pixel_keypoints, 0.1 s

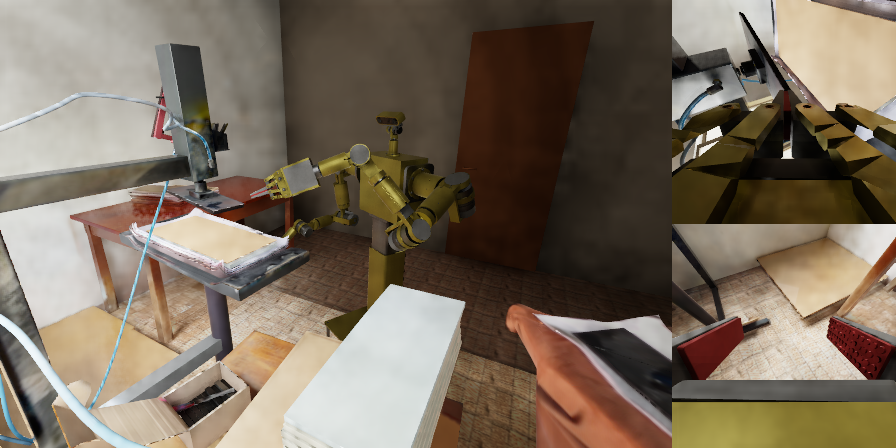R -440 263 1831, -65 75 -13, -51 -30 81, 83. L -251 -93 1029, -93 33 14, 35 93 8, 0. Base. Camera 774, 0 -94 -34

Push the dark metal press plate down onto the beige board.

R436546500 L455435499421460498419451498 B500500500
